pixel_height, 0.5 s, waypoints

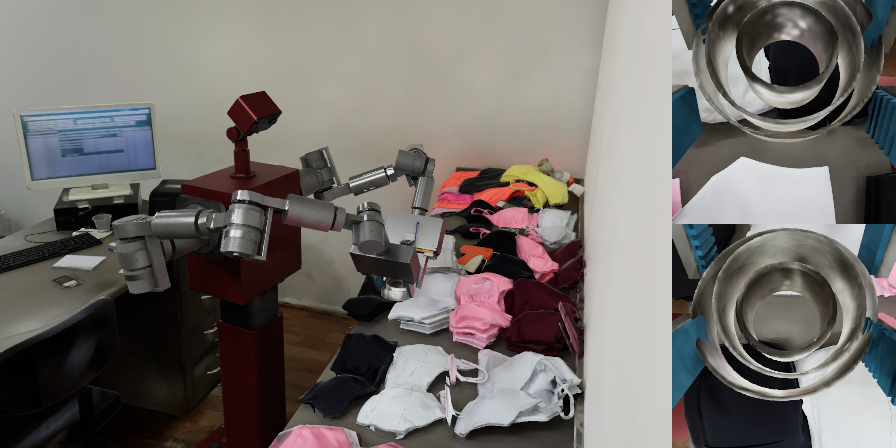R 142 672 1391, 25 82 51, 90 0 -44, 72. L 166 671 1434, -25 82 -51, -90 0 44, 74. Base. Camera 848, 0 34 94, 100 0 0

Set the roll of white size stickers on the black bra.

R395288176500500500483 L405269198500501500500 B500500500
